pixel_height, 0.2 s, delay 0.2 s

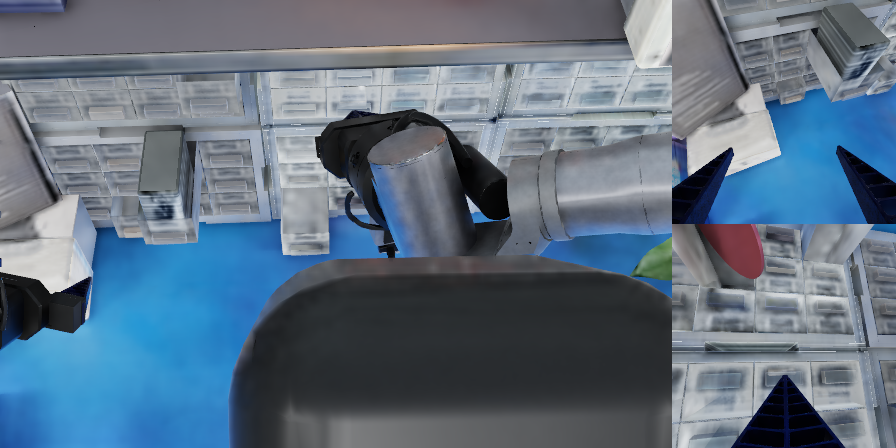R 23 712 617, -17 60 79, -98 0 -21, 0. L -316 762 443, 19 61 77, 97 -2 -23, 103. Camera 944, 0 83 55, 100 0 0

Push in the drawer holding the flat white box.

R356118232500500500500 L040273182500500500496
